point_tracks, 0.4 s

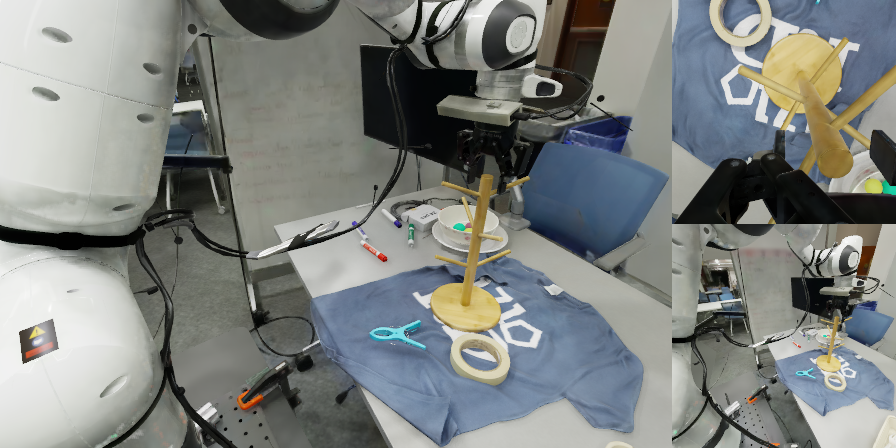R 299 -79 712, 5 87 50, -60 -37 71, 65. Camera 637, -5 -87 -50
0: (496.1, 124.1, 0.653)
1: (505.4, 190.9, 0.682)
2: (467.4, 178.5, 0.742)

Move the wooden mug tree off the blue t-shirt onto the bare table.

0: (496.6, 124.4, 0.655)
1: (495.3, 187.5, 0.700)
2: (477.3, 181.6, 0.729)
